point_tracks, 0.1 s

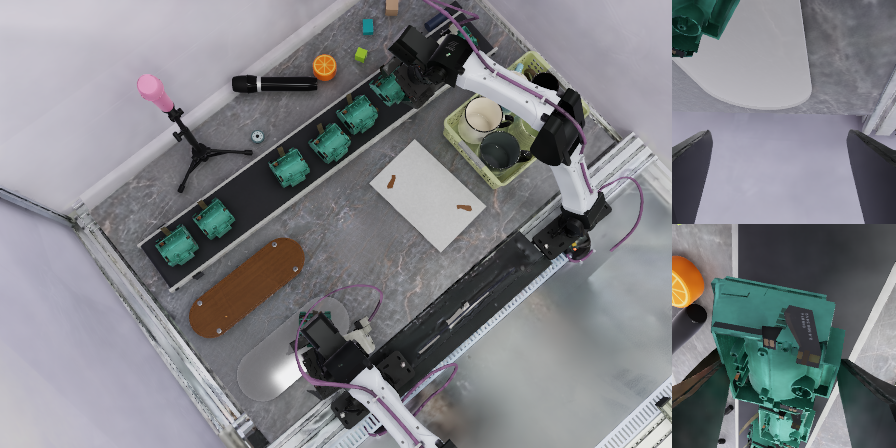R 140 -317 1346, -14 -18 97, 67 71 23, 68. L -71 314 1283, -31 25 92, 50 86 -7, 82. Camera 1402, 0 -19 -98
0: (411.6, 82.1, 1.229)
1: (385.1, 70.1, 1.336)
2: (410.0, 99.5, 1.356)
10: (319.3, 366.9, 1.173)
11: (315.1, 389.6, 1.280)
12: (291.8, 348.0, 1.287)

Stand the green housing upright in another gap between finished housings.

0: (413.5, 73.9, 1.255)
1: (391.2, 74.2, 1.370)
2: (407.8, 97.2, 1.377)
10: (319.3, 366.9, 1.173)
11: (315.2, 389.6, 1.280)
12: (291.7, 347.9, 1.287)
